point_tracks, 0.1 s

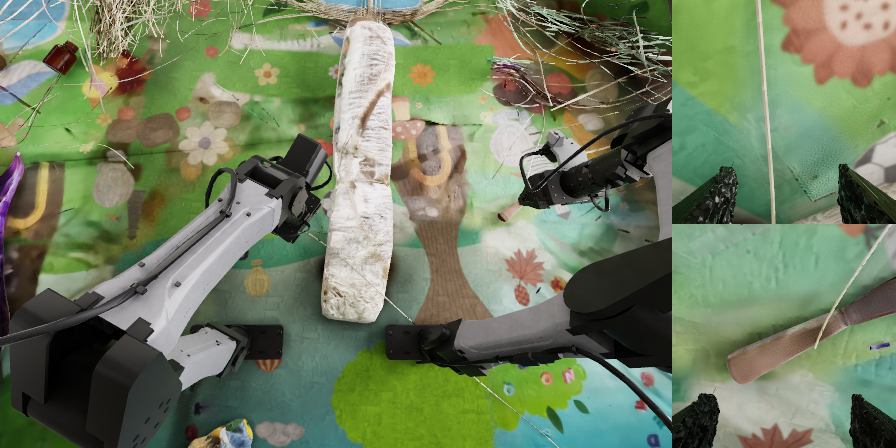R 432 -56 571, -3 20 98, 99 -14 5, 65. L -82 -9 589, 0 17 99, 59 -80 13, 52. Camera 635, 1 -18 -98
0: (592.0, 177.4, 0.454)
1: (518.9, 200.6, 0.569)
2: (556.6, 195.4, 0.574)
10: (289.3, 207.8, 0.471)
11: (308.5, 207.3, 0.594)
12: (288.8, 233.1, 0.585)

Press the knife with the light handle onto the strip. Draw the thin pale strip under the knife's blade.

0: (584.1, 179.6, 0.471)
1: (518.7, 208.6, 0.584)
2: (548.4, 188.7, 0.593)
10: (290.3, 211.2, 0.491)
11: (307.9, 210.9, 0.615)
12: (289.3, 235.9, 0.604)
